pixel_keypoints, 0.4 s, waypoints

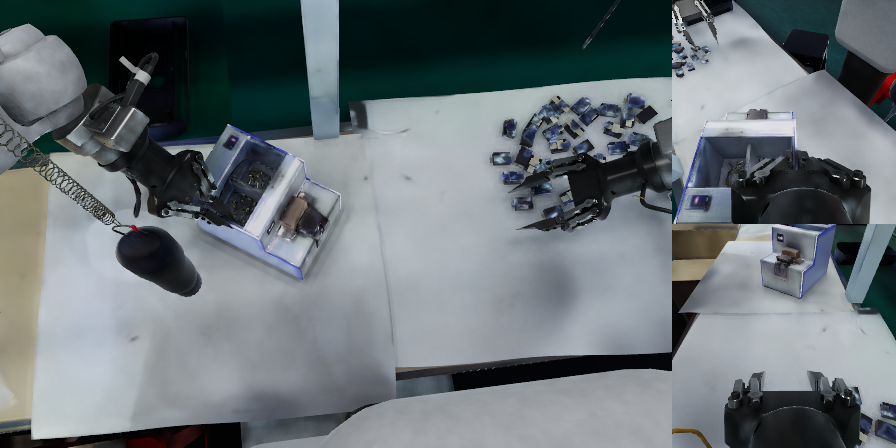R 267 -22 861, -74 28 61, -11 -95 29, 56. L -135 2 785, 57 50 66, -46 85 -25, 5. Camera 879, 0 -29 -96

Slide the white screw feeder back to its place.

R661486419576532440588451441 L330428502395513503402494501
